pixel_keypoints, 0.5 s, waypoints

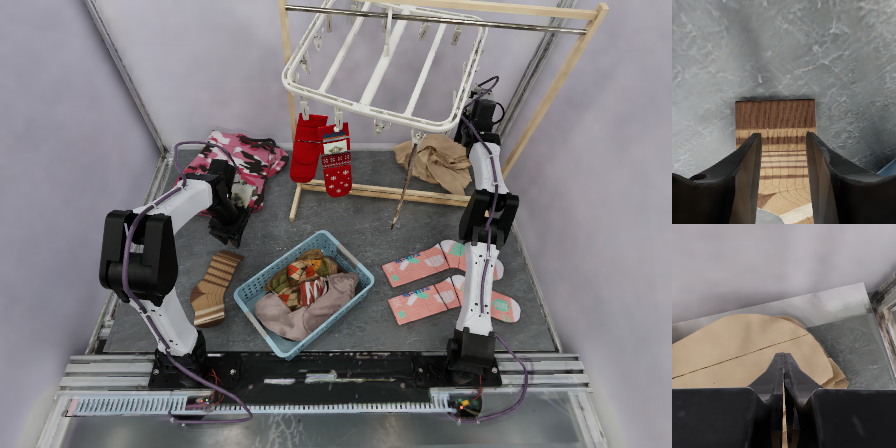R 409 -292 1146, 16 -46 87, 98 18 -9, 0. L -283 46 971, 6 39 92, 94 29 -19, 30. Camera 891, 2 -57 -82

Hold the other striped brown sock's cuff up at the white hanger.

R627378504616361503622362503 L381499500404528501390522499
